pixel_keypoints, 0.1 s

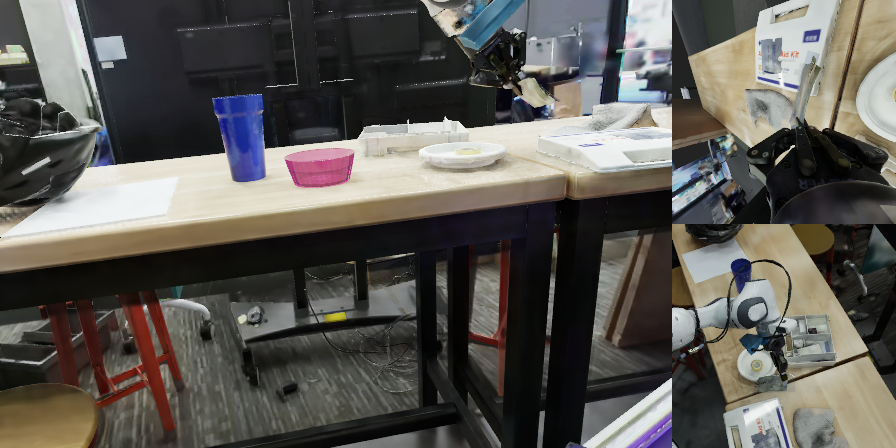R 349 -259 855, 69 64 34, -70 71 9, 3. Camera 173, -8 -95 -32

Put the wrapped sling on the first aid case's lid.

R661232451704292463698305462
